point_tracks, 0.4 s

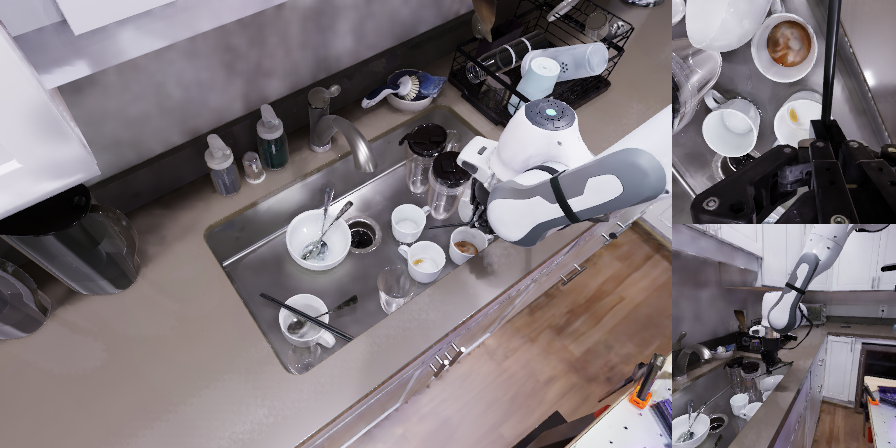R 292 -4 937, -3 45 89, 11 89 -44, 6. Camera 841, 0 -53 -85
0: (494.7, 193.0, 0.830)
1: (473.3, 216.6, 0.943)
2: (476.3, 227.5, 0.932)

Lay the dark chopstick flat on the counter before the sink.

0: (530.6, 222.7, 0.806)
1: (499.7, 253.1, 0.908)
2: (506.1, 261.0, 0.898)
